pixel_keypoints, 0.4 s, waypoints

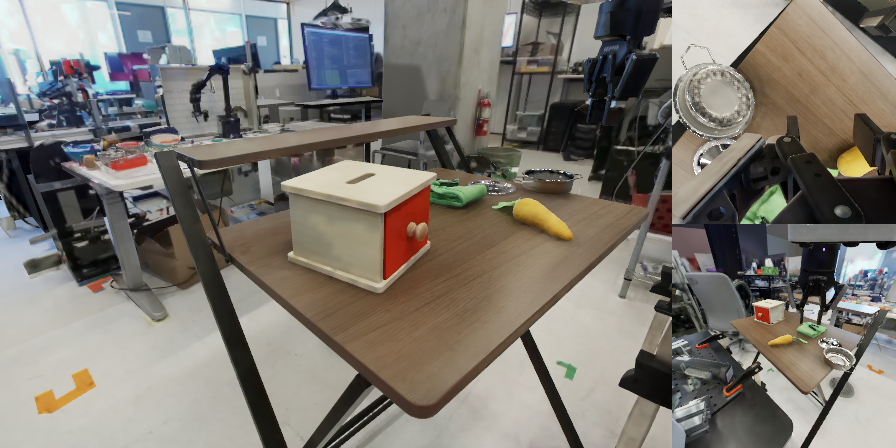R 436 -175 585, 3 93 38, -14 38 -92, 44. Camera 235, -3 -92 -38

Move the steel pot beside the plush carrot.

R748294651724391628744399654
